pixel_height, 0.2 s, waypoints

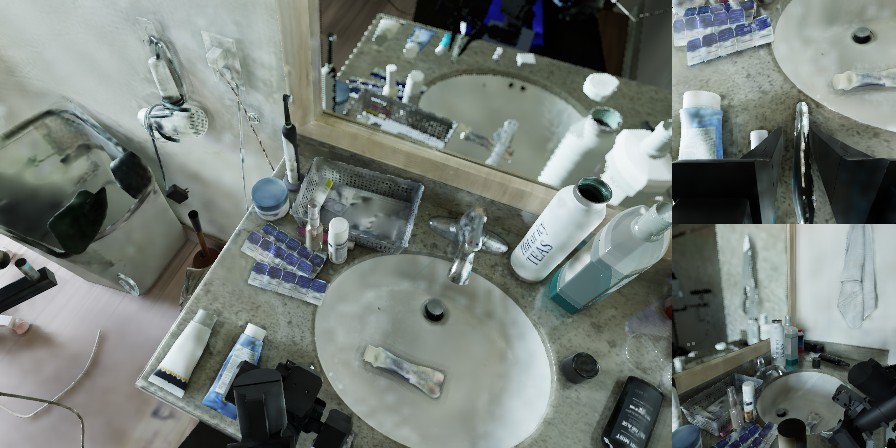R -60 729 138, 13 75 64, 89 20 -42, 24. Camera 755, 0 86 52, 100 0 0

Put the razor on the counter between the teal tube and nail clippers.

R296395040501498500503
